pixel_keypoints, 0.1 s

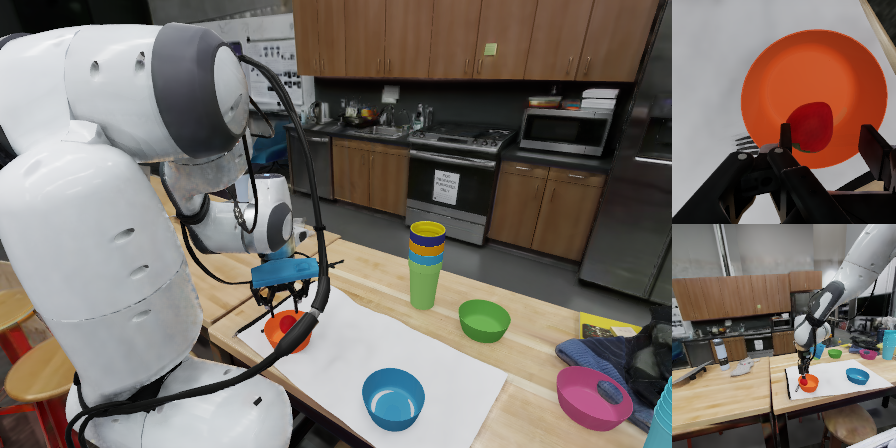R -125 210 869, 4 90 42, -97 14 -20, 53. Camera 647, -4 -90 -43

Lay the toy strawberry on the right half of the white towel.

R443563506466621508433631505
